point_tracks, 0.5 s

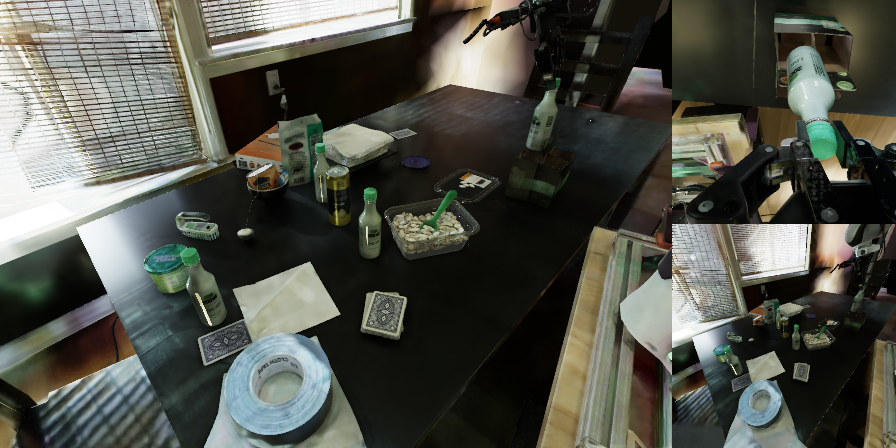R 490 -319 781, 29 87 40, 65 -49 58, 26. Camera 520, -5 -80 -59
0: (549.6, 25.1, 0.733)
1: (549.1, 85.8, 0.768)
2: (554.9, 80.8, 0.795)

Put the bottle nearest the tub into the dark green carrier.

0: (548.2, 34.3, 0.743)
1: (547.5, 92.8, 0.785)
2: (550.3, 90.7, 0.797)
